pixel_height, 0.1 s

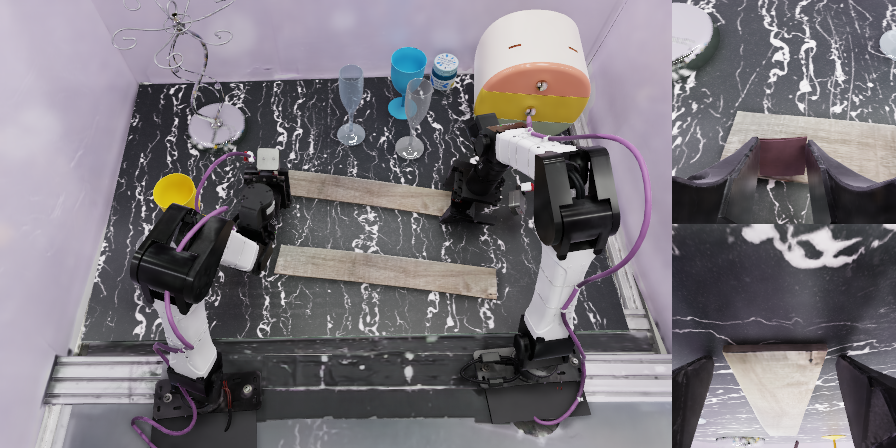R 227 950 563, -14 99 1, -18 -1 -98, 91. L -165 894 603, 3 18 98, 100 2 -4, 36. Camera 962, -3 88 47, 100 3 0

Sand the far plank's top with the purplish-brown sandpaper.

R449202012500500500501 L273177074504499499464
